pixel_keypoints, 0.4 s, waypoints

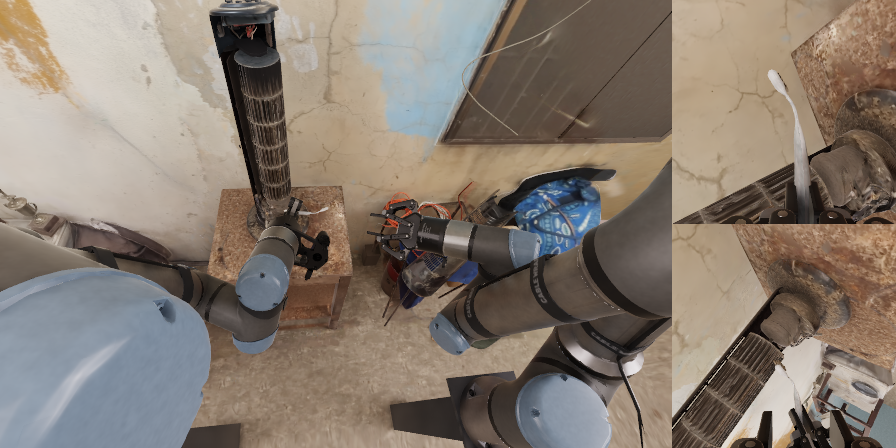R 91 1 704, -83 -16 53, -20 98 -2, 40. L -105 -30 734, 2 -40 91, -39 84 38, 10. Camera 1303, 7 -54 -84

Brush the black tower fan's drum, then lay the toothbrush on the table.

R630468399572452419572488431 L417519516425465472425456466
